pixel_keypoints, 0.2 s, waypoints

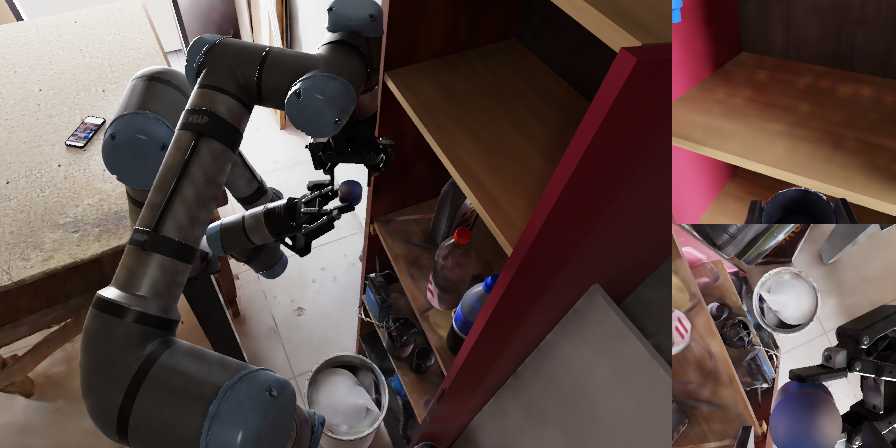R 26 -80 845, 1 60 80, -100 -2 3, 62. L 24 -49 882, 88 -26 -39, 4 -80 60, 44. Camera 1194, 0 -60 -80

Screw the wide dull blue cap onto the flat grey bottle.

R516366508538440507491438507 L459487500513455486512468514
